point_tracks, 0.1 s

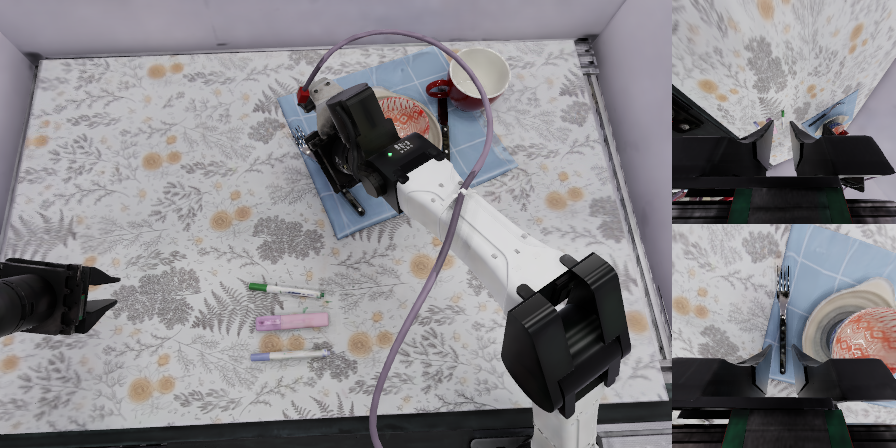R 0 -97 743, -40 -23 89, 78 -59 20, 30. L -305 88 575, -2 0 100, 11 -99 0, 26. Camera 746, 0 -32 -95
0: (369.2, 175.7, 0.636)
1: (324.5, 175.0, 0.737)
2: (347.8, 158.4, 0.748)
10: (45.3, 309.0, 0.455)
11: (106.1, 273.6, 0.575)
12: (102.3, 308.3, 0.575)

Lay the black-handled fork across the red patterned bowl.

0: (369.2, 175.7, 0.636)
1: (324.7, 174.9, 0.737)
2: (347.6, 158.5, 0.748)
10: (45.0, 306.9, 0.454)
11: (105.5, 270.9, 0.574)
12: (101.8, 306.0, 0.574)
